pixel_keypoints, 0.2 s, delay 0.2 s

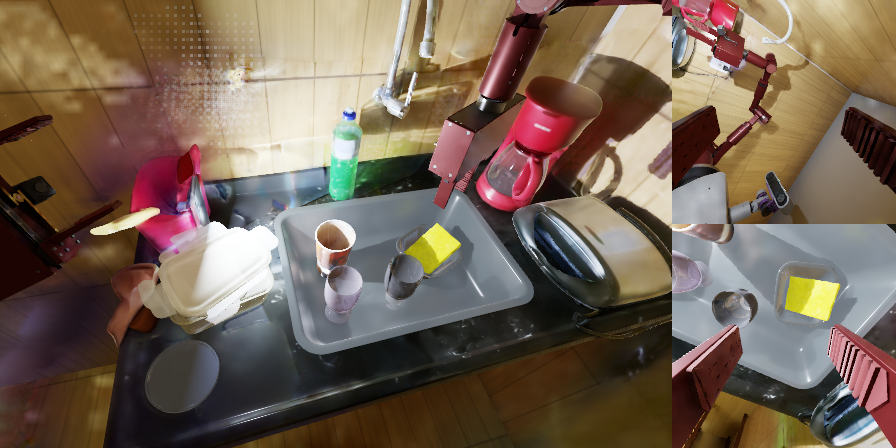R 205 -58 565, -7 68 73, 71 -48 51, 59. L -264 -54 321, 90 -44 -1, -41 -81 -42, 89. Base. Head -9 49. Camera 529, 7 -66 -75

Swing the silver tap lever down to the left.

R682261472635371496647357475 L139498500197346503275483497 B500500500 E501500
